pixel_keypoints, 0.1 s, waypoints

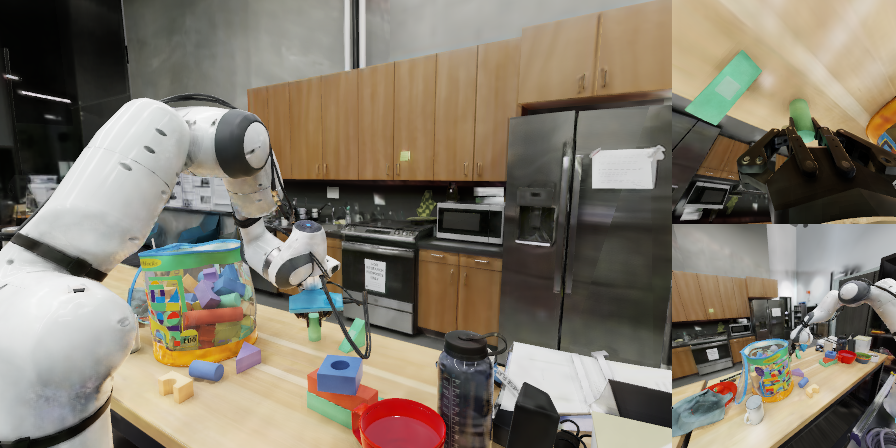R -64 289 1103, 1 84 54, -100 4 -4, 32. Camera 490, -3 -99 -14

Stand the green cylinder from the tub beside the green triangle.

R477601500492646500464647499
